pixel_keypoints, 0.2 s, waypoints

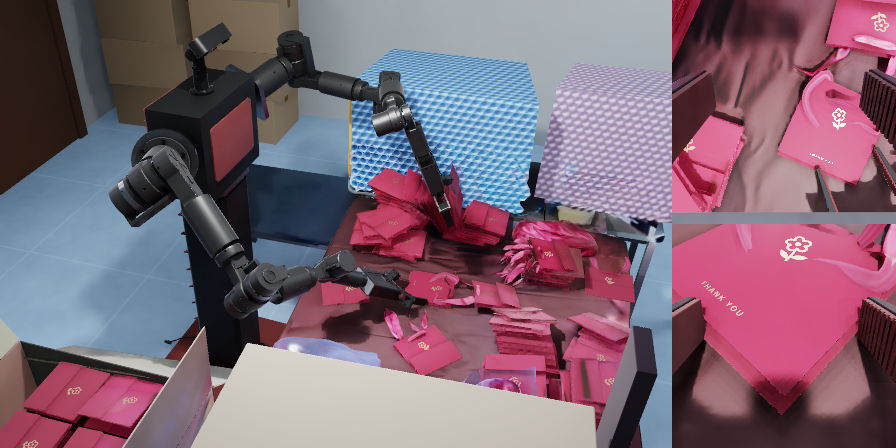R 238 204 1950, 76 22 62, 46 50 -74, 85. L 322 -20 1929, 37 74 55, 13 55 -82, 84. Camera 1280, 0 -83 -56

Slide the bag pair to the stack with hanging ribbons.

R553591502571585504593617500 L598442500614506498605475502
